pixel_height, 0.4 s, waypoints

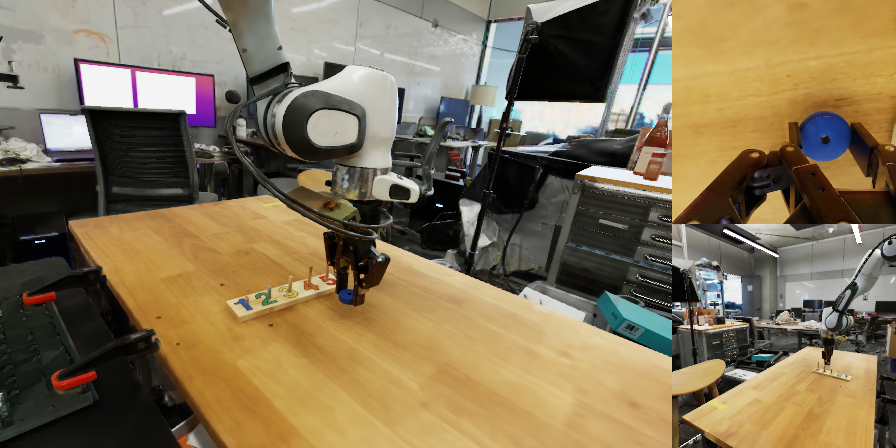R 48 299 533, 1 100 -1, -61 1 80, 38. Camera 336, 3 32 95, 100 -8 0

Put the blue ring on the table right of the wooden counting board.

R354303017502498501462
